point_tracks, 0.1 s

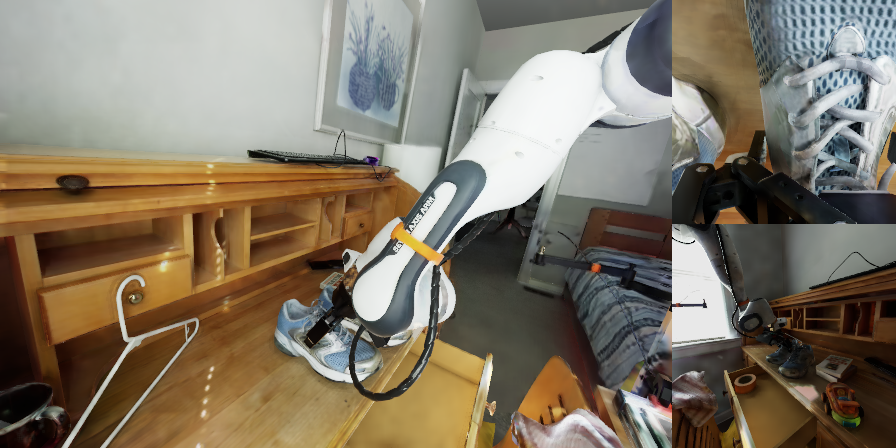R -38 251 617, -52 72 45, -50 17 -85, 88. Camera 592, 10 -96 -25
0: (347.5, 302.7, 0.562)
1: (331.4, 322.4, 0.663)
2: (305.0, 347.0, 0.571)

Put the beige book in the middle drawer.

0: (348.6, 303.3, 0.561)
1: (332.5, 323.3, 0.661)
2: (306.2, 348.1, 0.569)
